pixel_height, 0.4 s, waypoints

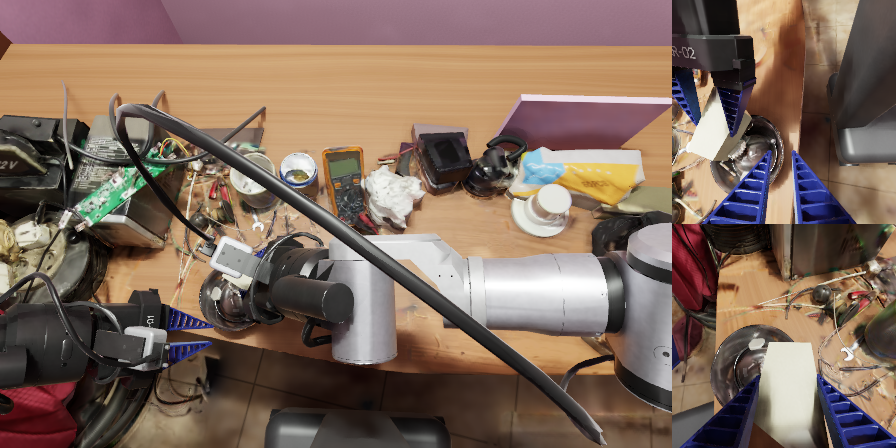R -156 625 130, -65 72 24, 34 0 94, 56. L -207 599 35, 72 69 8, -7 18 -98, 22. Camera 703, -3 95 32, 100 3 0

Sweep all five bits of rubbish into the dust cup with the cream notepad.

R245278079500500501489 L206335104500500500499
